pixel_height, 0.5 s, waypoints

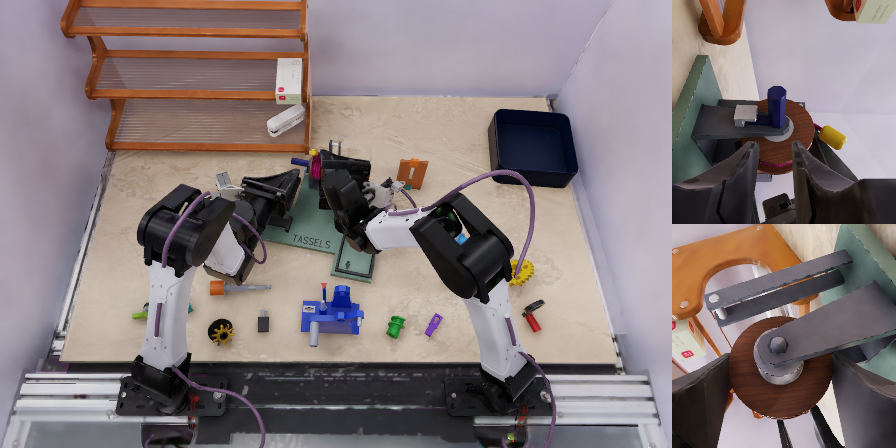R -12 882 629, -6 37 93, -8 93 -37, 70. L -86 883 605, 32 3 95, -1 -100 3, 26. Camera 966, 1 88 48, 100 -1 0

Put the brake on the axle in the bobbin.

R326168085500500500459 L291176085502498500501
